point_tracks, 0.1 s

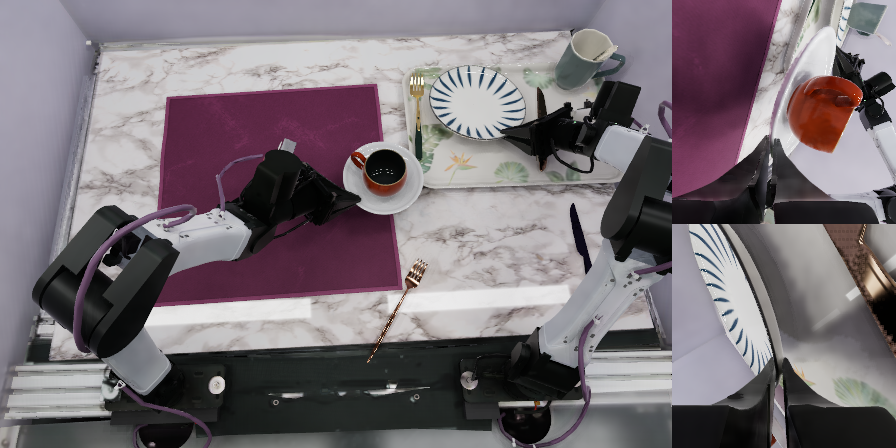R 358 -188 918, -42 -35 84, 31 81 50, 6. L 27 -51 829, 67 -31 67, 39 -62 -68, 5. Camera 839, -1 -36 -93
0: (559.4, 144.4, 0.818)
1: (509.8, 126.5, 0.912)
2: (511.2, 138.2, 0.925)
10: (303.7, 216.0, 0.749)
11: (353.3, 192.1, 0.820)
12: (347.7, 201.0, 0.837)

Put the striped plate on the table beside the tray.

0: (566.0, 136.0, 0.795)
1: (514.5, 117.0, 0.887)
2: (515.5, 126.0, 0.898)
10: (303.7, 215.9, 0.748)
11: (352.8, 193.0, 0.822)
12: (348.3, 200.1, 0.836)
